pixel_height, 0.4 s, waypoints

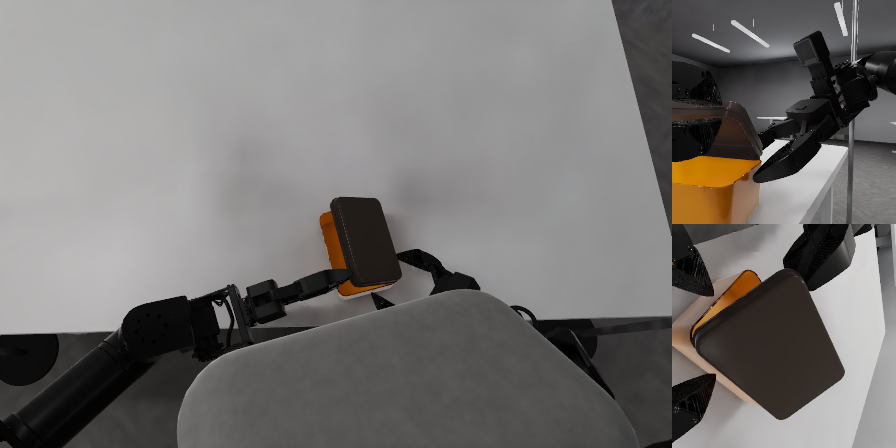R 89 834 158, -71 53 47, 54 -3 84, 78. L 16 755 142, 94 1 33, 0 100 0, 10. Camera 885, 0 96 29, 100 0 0

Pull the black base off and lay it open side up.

R385272049500502499497 L344273143500500499490
